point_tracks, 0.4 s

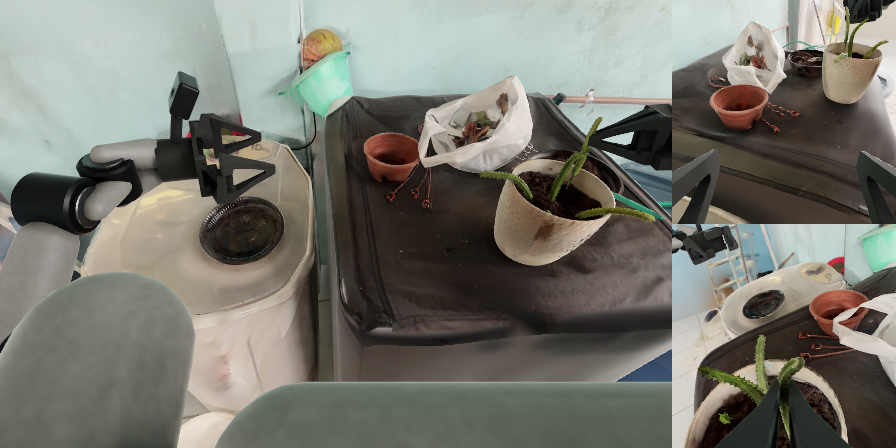R 386 -125 491, -93 -3 36, 33 -52 79, 6. L -112 -105 490, 92 -16 35, 36 66 -65, 89. Base. Camera 471, -1 -70 -72
0: (705.4, 134.1, 0.447)
1: (599.7, 142.2, 0.481)
2: (594.6, 136.6, 0.501)
10: (170.9, 160.2, 0.448)
11: (268.5, 173.5, 0.454)
12: (252.7, 134.6, 0.526)
base: (0.000, 0.000, 0.000)

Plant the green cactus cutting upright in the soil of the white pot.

0: (692.1, 146.2, 0.464)
1: (591.6, 151.5, 0.495)
2: (587.1, 146.1, 0.514)
10: (170.9, 160.2, 0.448)
11: (268.6, 173.5, 0.454)
12: (252.6, 134.6, 0.526)
